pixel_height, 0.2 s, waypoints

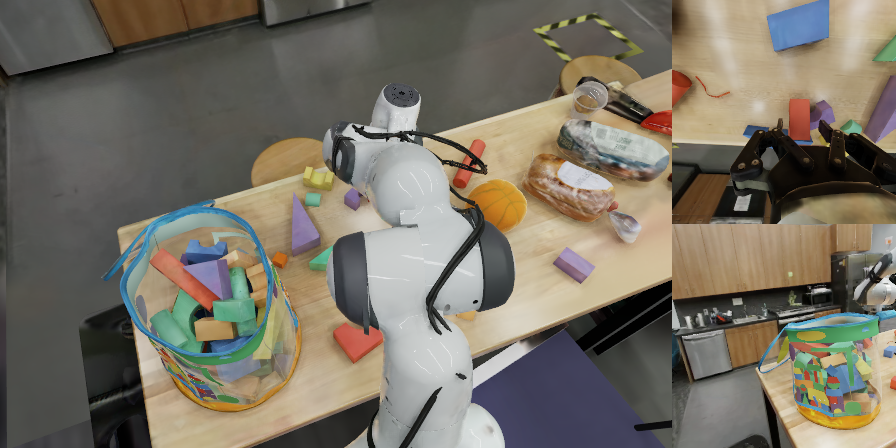R 94 967 714, -8 99 14, -92 -1 -40, 65. Camera 1031, 0 85 52, 100 0 0

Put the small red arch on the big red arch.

R373184050501500500501
